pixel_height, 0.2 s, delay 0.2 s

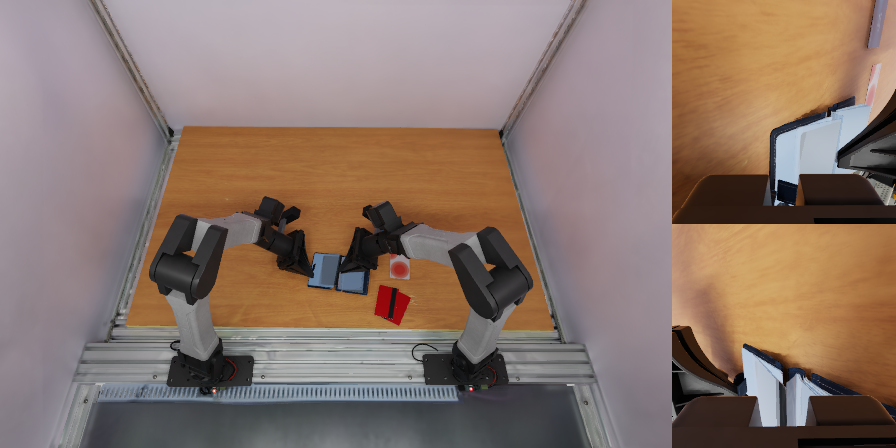R 25 917 390, -67 74 9, 73 68 -12, 6. L -64 932 383, 73 67 -10, 67 -74 -6, 0. Camera 947, 1 86 50, 100 -1 0

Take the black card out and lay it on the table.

R342270024500499499501 L308275010501499503500
